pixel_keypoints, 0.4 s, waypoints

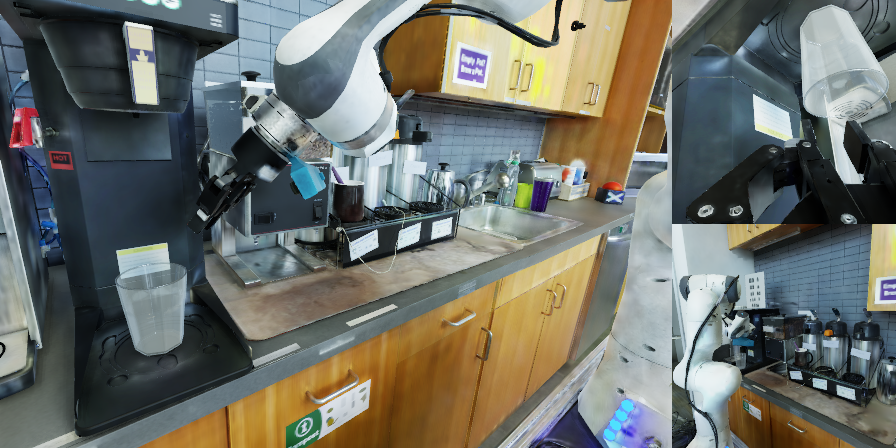R -205 -3 514, -68 72 16, -6 16 -99, 29. Camera 350, 4 -96 -28

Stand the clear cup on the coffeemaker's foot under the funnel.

R424413504381496505367503506
